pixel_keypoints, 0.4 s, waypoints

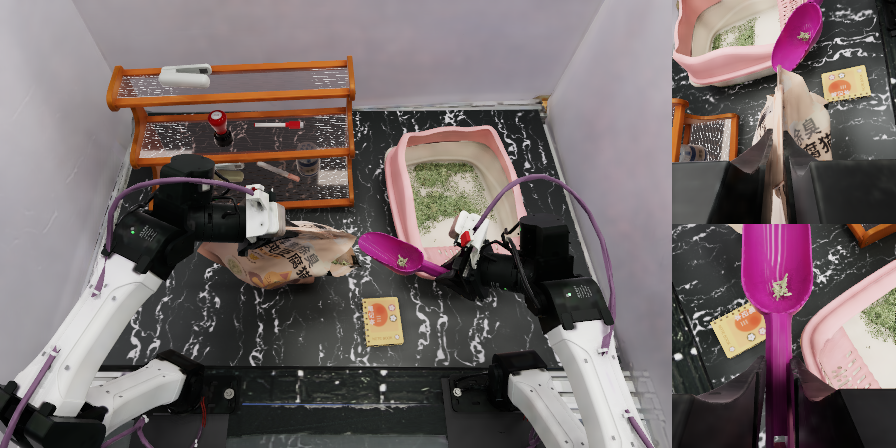R 191 86 809, -77 -9 63, 44 -79 43, 20. L -72 11 741, 92 5 39, 3 98 -20, 6. Camera 934, -1 -51 -86

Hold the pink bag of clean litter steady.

R681606500611594505614580495 L376505514448518530447501528
